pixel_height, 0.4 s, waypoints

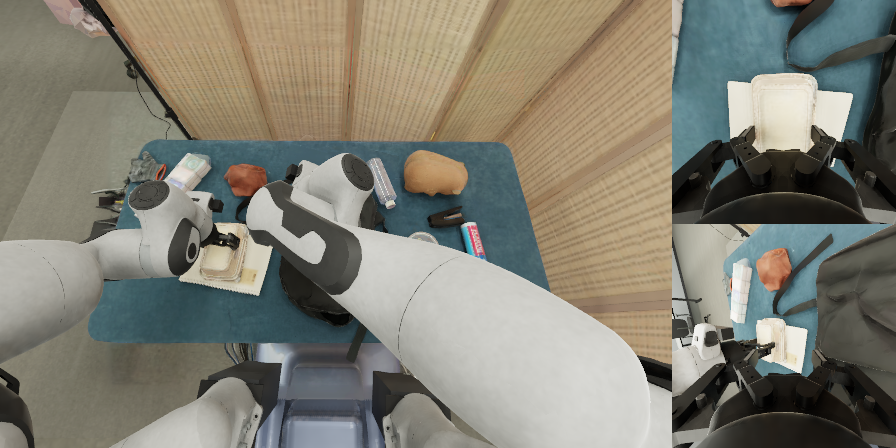R -148 634 248, -57 82 6, 81 58 -8, 85. L -336 759 220, -2 100 0, 100 2 -7, 85. Camera 835, 1 93 36, 100 -1 0

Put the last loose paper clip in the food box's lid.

R275222201500500500501 L219246077500499500500
